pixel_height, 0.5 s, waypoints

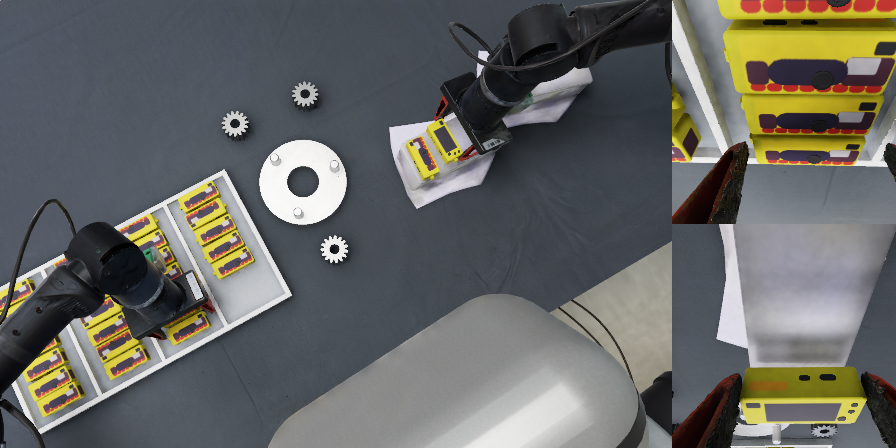R 163 815 272, -23 96 -13, 48 -1 -88, 60. L -219 883 9, 16 95 -28, 87 0 49, 72. Camera 919, 0 98 18, 100 0 0

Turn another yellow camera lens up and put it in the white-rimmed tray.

R409148170493473559487 L205294127514471442515
